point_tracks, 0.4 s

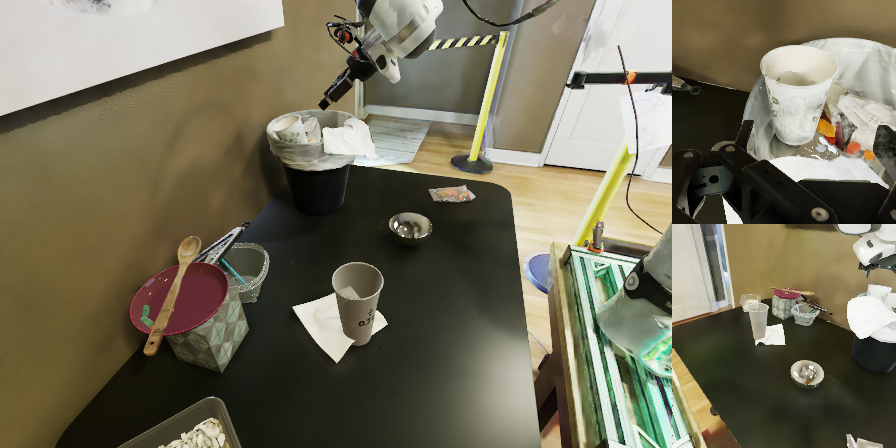R -34 -325 912, -71 50 49, 13 -60 79, 88. Camera 652, -3 -80 -60
0: (356.8, 69.6, 0.853)
1: (319.9, 108.7, 0.869)
2: (326.4, 95.9, 0.954)

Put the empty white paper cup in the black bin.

0: (355.9, 70.1, 0.855)
1: (319.1, 109.0, 0.872)
2: (325.7, 96.2, 0.957)
